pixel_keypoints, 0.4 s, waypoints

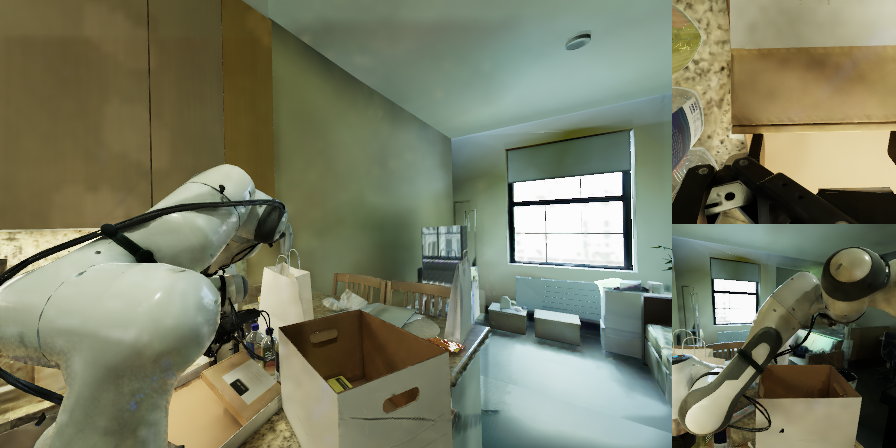R -385 478 944, 3 100 2, -50 3 -87, 88. Camera 574, -2 -100 0

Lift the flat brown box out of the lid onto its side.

R401624454414668454388688448
